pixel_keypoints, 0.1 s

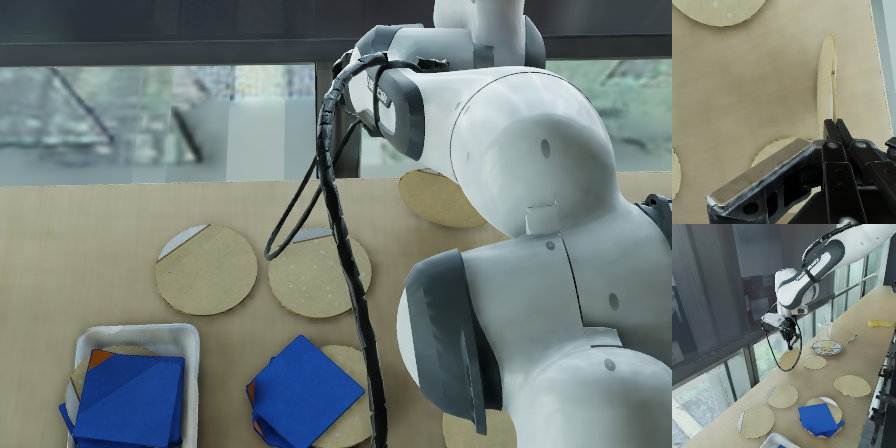R 143 -68 1314, 0 53 85, 26 -82 52, 3. Camera 1211, 0 -53 -85

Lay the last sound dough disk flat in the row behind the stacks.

R625339501613441500617419500
